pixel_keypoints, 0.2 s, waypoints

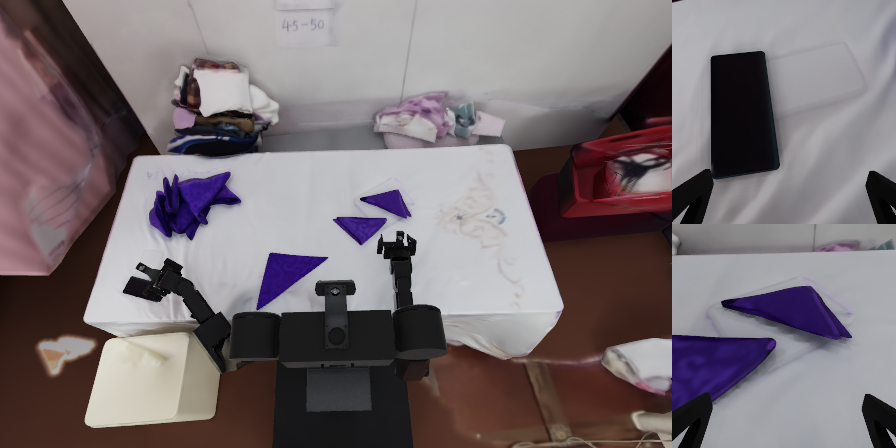R 230 51 1395, -1 -64 77, 100 -1 0, 99. L -660 205 1330, -61 7 79, 41 -83 39, 99. Camera 1343, -2 -47 -88

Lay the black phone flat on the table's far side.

R562552500 L327585502329564501311607500
